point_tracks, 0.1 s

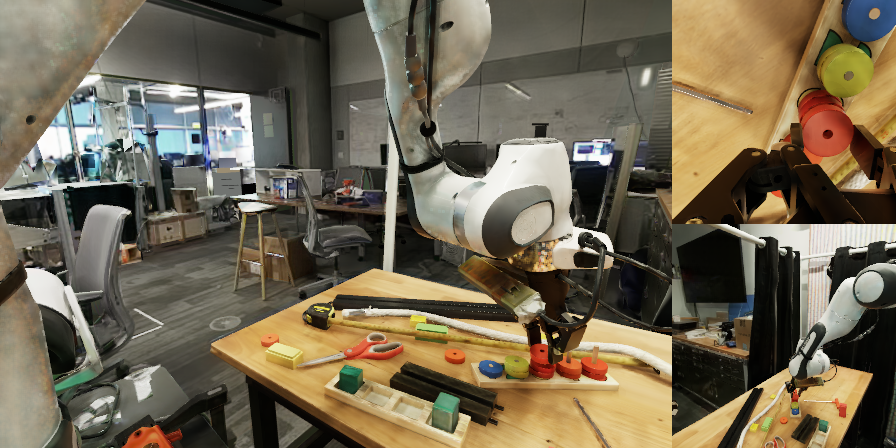R 338 202 596, 23 91 33, -25 -28 93, 36. Camera 387, -2 -98 -20
0: (540.9, 285.4, 0.556)
1: (558.2, 359.4, 0.571)
2: (531.7, 339.0, 0.622)

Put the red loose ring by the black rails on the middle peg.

0: (541.3, 285.4, 0.558)
1: (549.7, 352.3, 0.589)
2: (540.2, 345.0, 0.608)
